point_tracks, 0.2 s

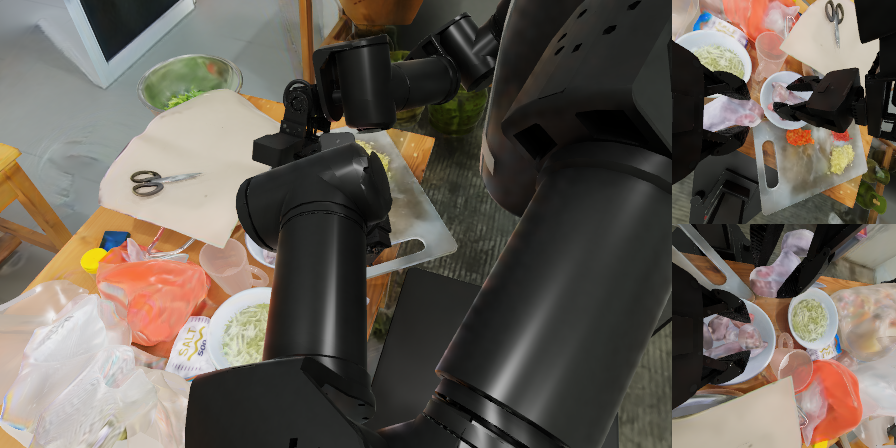R -87 33 816, -21 88 44, -90 -35 27, 54. L -18 66 739, -18 30 94, 97 -8 21, 45. Camera 715, 0 -62 -78
0: (298.8, 180.8, 0.764)
1: (305.5, 250.3, 0.806)
2: (269.4, 235.5, 0.826)
10: (338.6, 246.1, 0.626)
11: (344.7, 263.2, 0.745)
12: (304.8, 267.2, 0.732)

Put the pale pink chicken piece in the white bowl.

0: (298.9, 181.1, 0.764)
1: (305.7, 250.7, 0.806)
2: (269.4, 235.7, 0.826)
10: (338.6, 245.9, 0.626)
11: (342.0, 263.5, 0.744)
12: (307.7, 266.9, 0.733)
